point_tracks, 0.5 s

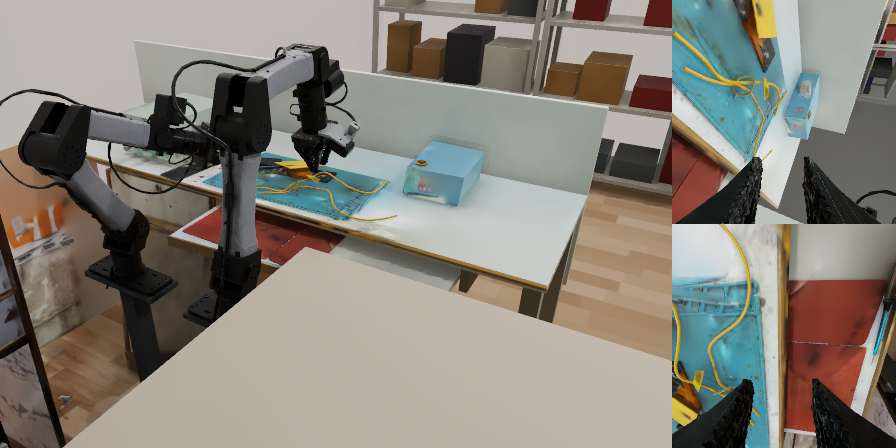R -41 -138 1297, 7 81 59, -49 54 -68, 39. L -249 -182 1400, 79 7 61, 29 -92 -28, 29. Camera 724, 0 -87 -49
0: (313.3, 115.7, 1.226)
1: (324.6, 157.9, 1.317)
2: (311.4, 169.8, 1.276)
10: (189.7, 143.0, 1.328)
11: (238.0, 141.1, 1.394)
12: (233.2, 159.8, 1.407)

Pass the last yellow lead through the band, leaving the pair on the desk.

0: (310.2, 115.1, 1.202)
1: (320.5, 158.8, 1.292)
2: (306.5, 170.5, 1.250)
10: (184.1, 139.9, 1.314)
11: (233.6, 138.3, 1.378)
12: (228.7, 157.6, 1.392)
